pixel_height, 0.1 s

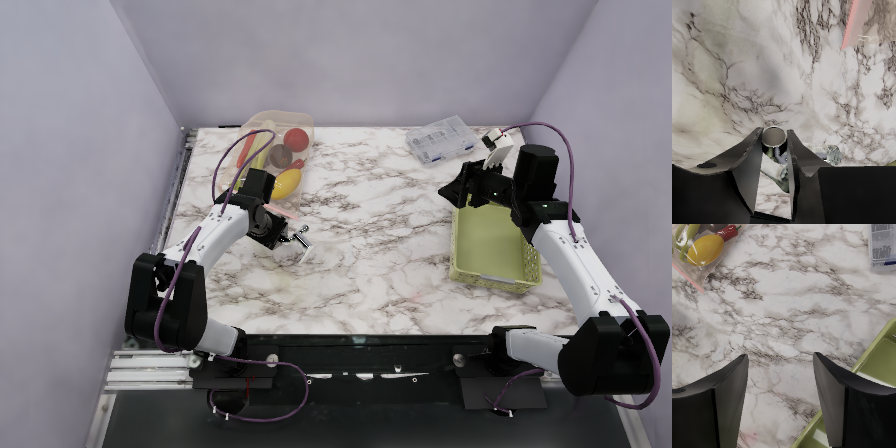R 267 682 513, -55 41 73, 84 28 47, 56. L -151 825 459, 1 94 34, 50 -30 81, 22. Camera 918, 0 86 52, 100 1 0

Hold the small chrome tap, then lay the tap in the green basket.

R437187245497471497499 L285223134535501500478
